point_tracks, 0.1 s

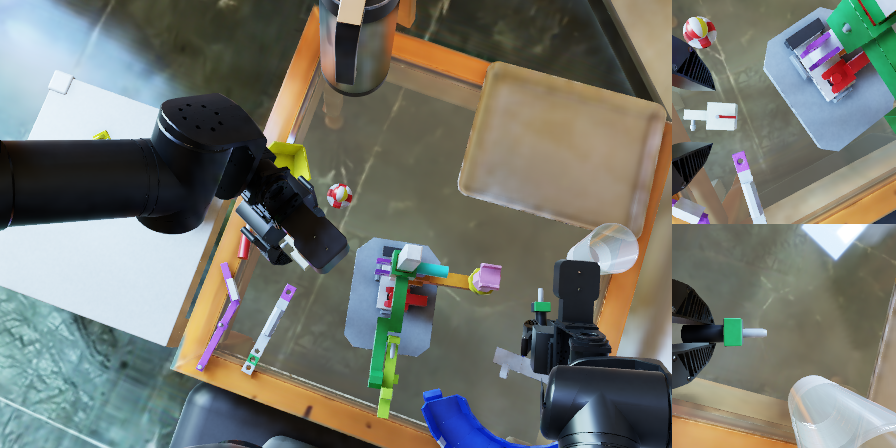R 298 153 1060, 4 -8 100, 100 3 -4, 15. L -53 24 1014, 17 37 91, -73 67 -14, 45. Camera 1086, 0 -19 -98
0: (564.4, 351.0, 0.941)
1: (530.2, 329.7, 1.061)
2: (554.5, 330.6, 1.060)
10: (276.2, 207.1, 0.904)
11: (280.2, 257.3, 1.009)
12: (314.8, 225.8, 1.018)

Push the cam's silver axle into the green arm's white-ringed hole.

0: (567.5, 351.9, 0.941)
1: (538.7, 330.9, 1.061)
2: (552.8, 331.3, 1.060)
10: (276.0, 207.0, 0.905)
11: (279.8, 257.4, 1.009)
12: (314.9, 225.5, 1.018)
